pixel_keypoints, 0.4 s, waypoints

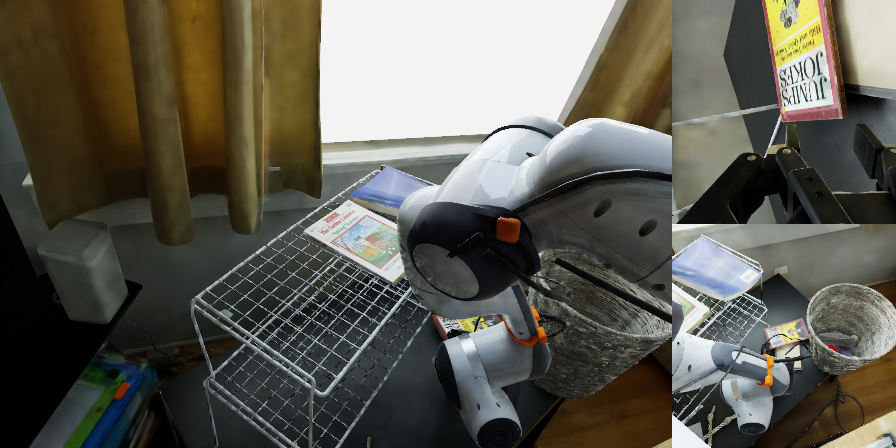R 269 285 1002, 4 -12 99, -11 99 13, 45. Camera 870, 7 -80 -60

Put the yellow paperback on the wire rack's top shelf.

R623712540615663536611696534
